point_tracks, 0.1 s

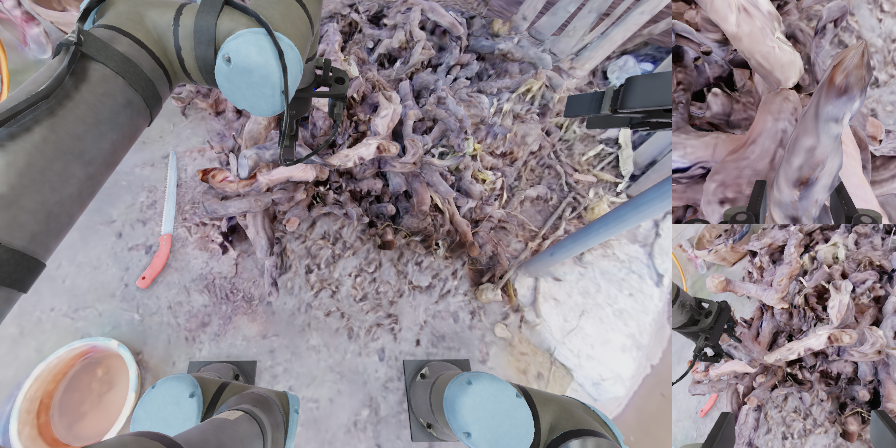R 279 -127 317, -59 -20 78, 80 -7 59, 88. L -95 -158 569, -14 41 90, -2 91 -42, 45. Camera 803, 1 -45 -89
0: (764.6, 97.5, 0.223)
1: (561.8, 105.9, 0.285)
2: (588.3, 121.7, 0.349)
10: (289.6, 101.2, 0.461)
11: (289.0, 160.9, 0.556)
12: (291.9, 136.3, 0.583)

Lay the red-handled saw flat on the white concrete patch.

0: (764.0, 97.9, 0.223)
1: (561.6, 106.1, 0.285)
2: (588.1, 121.8, 0.349)
10: (289.5, 101.2, 0.461)
11: (288.5, 164.7, 0.552)
12: (292.3, 132.9, 0.587)
